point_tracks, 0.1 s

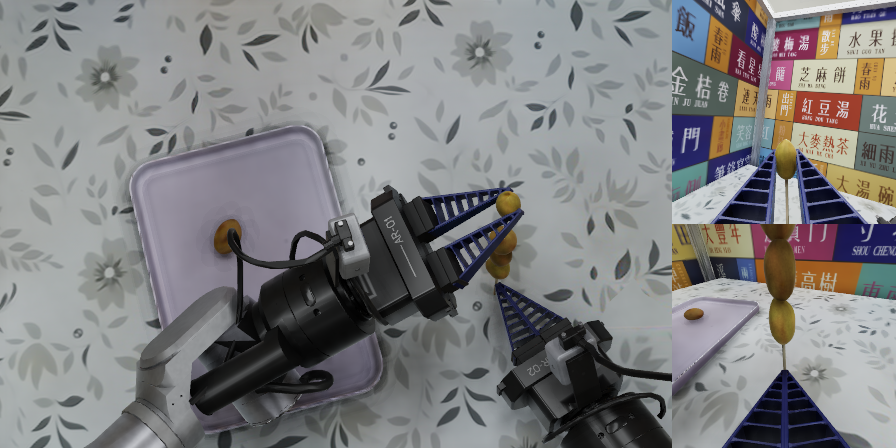R 171 69 1120, -52 -75 41, 85 -51 14, 2. L 146 -16 930, 82 -49 -30, 37 85 -38, 20. Camera 1151, 0 -26 -97
0: (573.2, 386.2, 1.071)
1: (493.7, 296.7, 1.118)
2: (511.1, 285.8, 1.121)
10: (389.1, 271.8, 0.965)
11: (516.9, 225.0, 0.922)
12: (496.7, 185.3, 0.937)

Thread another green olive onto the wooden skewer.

0: (572.9, 385.1, 1.070)
1: (493.8, 295.0, 1.116)
2: (509.9, 284.8, 1.119)
10: (389.3, 272.3, 0.966)
11: (515.4, 222.3, 0.924)
12: (498.0, 188.3, 0.937)
